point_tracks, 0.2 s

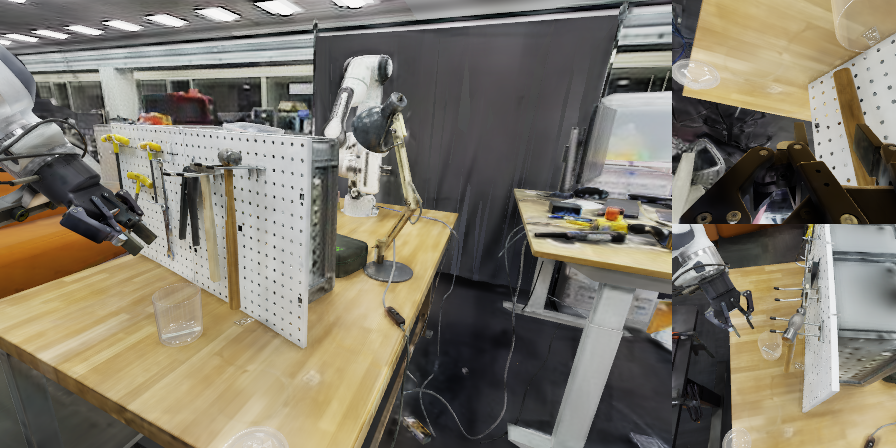R -327 30 554, 66 70 26, -2 -33 94, 40. Camera 433, 3 -96 -29
0: (78.6, 189.3, 0.522)
1: (130.5, 249.1, 0.525)
2: (149.7, 235.4, 0.582)

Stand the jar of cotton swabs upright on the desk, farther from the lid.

0: (105.0, 202.4, 0.566)
1: (133.2, 268.3, 0.558)
2: (157.4, 255.1, 0.615)
